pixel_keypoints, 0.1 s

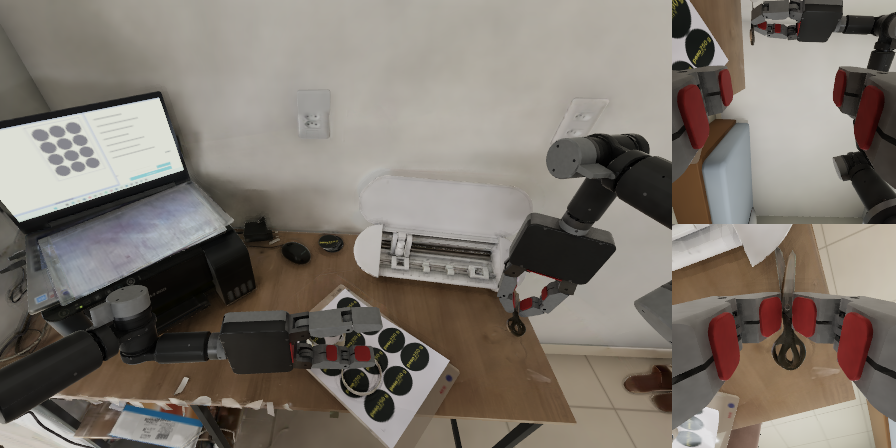R 429 203 766, -3 75 66, 90 31 -31, 12. L 68 212 591, 100 -2 6, 2 -74 -67, 106. Base. Camera 702, 2 -74 -67

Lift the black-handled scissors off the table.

R702574488674620488685626491 L473675495541643492535695494 B500500500
